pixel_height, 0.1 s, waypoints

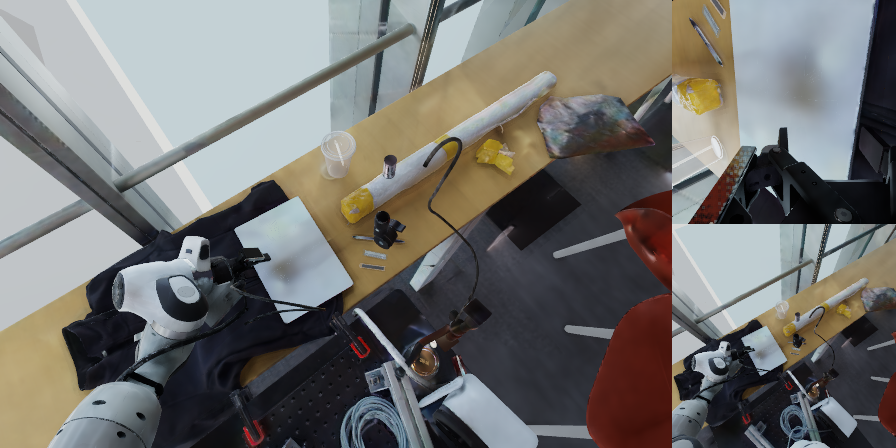R -191 922 308, 60 71 37, -60 70 -38, 65. Camera 967, 0 91 42, 100 0 0

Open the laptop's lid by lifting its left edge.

R262265043499500500499
